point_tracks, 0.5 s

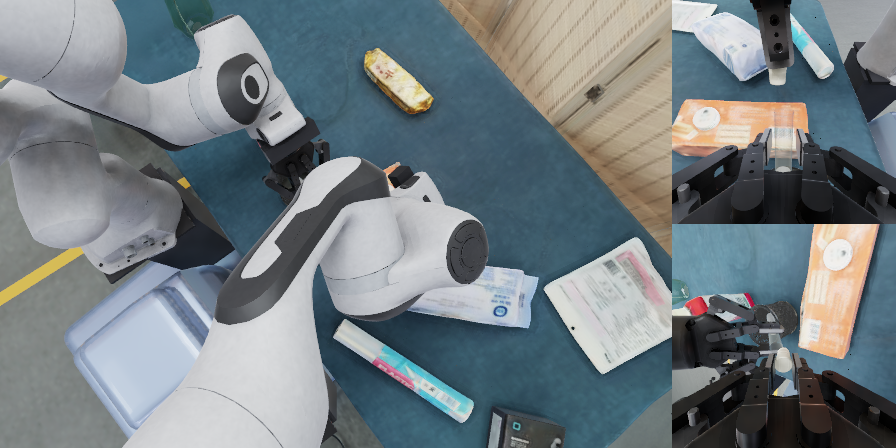R 4 -20 790, -42 -15 90, 54 75 38, 18. L -40 -54 865, 41 71 57, -81 57 -13, 26. Camera 969, 0 -19 -98
0: (373.2, 222.5, 0.682)
1: (332.1, 203.2, 0.783)
2: (344.1, 220.3, 0.797)
10: (283.7, 141.4, 0.796)
11: (303.9, 201.6, 0.862)
12: (324.6, 187.5, 0.868)

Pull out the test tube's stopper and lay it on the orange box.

0: (377.2, 180.3, 0.740)
1: (358.8, 196.4, 0.857)
2: (365.6, 205.1, 0.855)
10: (279.6, 139.3, 0.796)
11: (294.4, 203.4, 0.860)
12: (325.8, 182.1, 0.869)
